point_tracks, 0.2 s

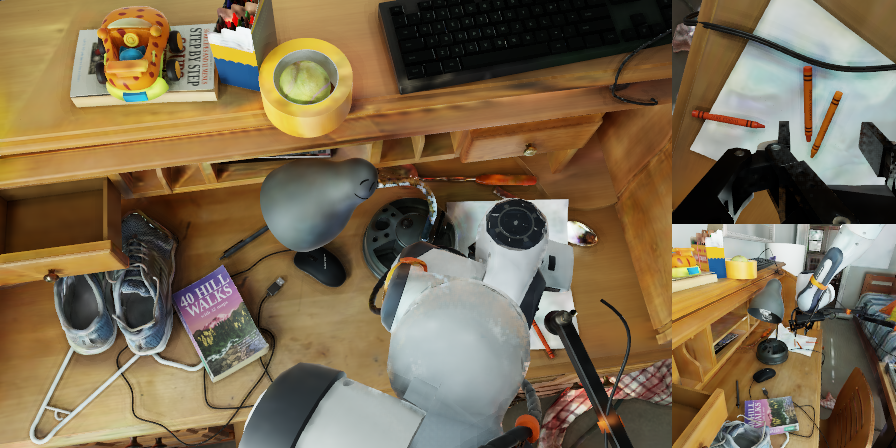R 271 111 1055, 18 33 93, -54 -76 37, 55. Camera 1115, 0 -36 -93
0: (504.0, 272.4, 0.944)
1: (514.1, 309.3, 1.041)
2: (485.2, 273.1, 1.069)

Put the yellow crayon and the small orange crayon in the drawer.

0: (509.8, 266.9, 0.974)
1: (517.3, 304.0, 1.072)
2: (490.2, 268.0, 1.099)
